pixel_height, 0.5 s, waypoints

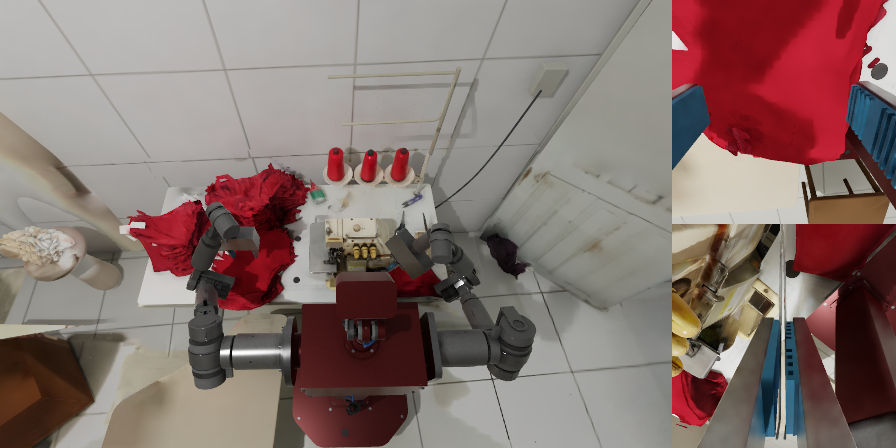R 178 1131 460, -33 94 3, 59 23 -77, 3. L -331 1138 512, 4 100 1, 100 -4 -2, 74. Camera 1330, -1 87 49, 100 1 0

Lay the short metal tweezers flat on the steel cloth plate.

R352282211538431500497 L245254192500500500500
